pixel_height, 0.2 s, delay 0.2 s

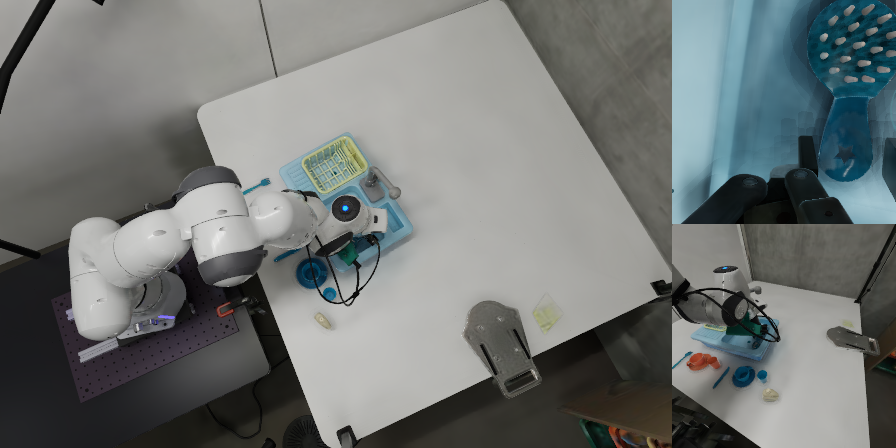R 86 1388 369, 18 98 9, -67 5 74, 39. Camera 1449, 0 96 27, 100 0 0

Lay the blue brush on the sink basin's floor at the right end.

R352217159498505505519
